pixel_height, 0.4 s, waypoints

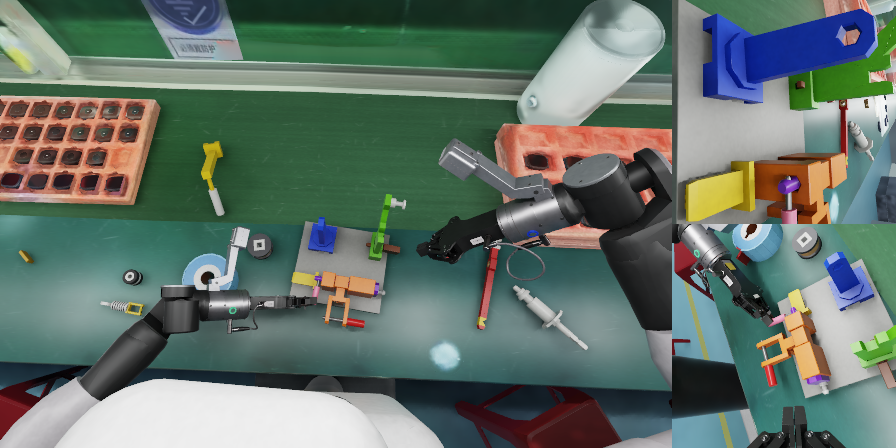R 147 576 155, -66 74 -10, 42 47 78, 0. L -56 776 94, 87 49 9, 50 -86 -10, 11. Camera 841, 0 94 33, 100 0 0

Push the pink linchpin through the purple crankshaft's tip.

R423250265 L311297065500500500489
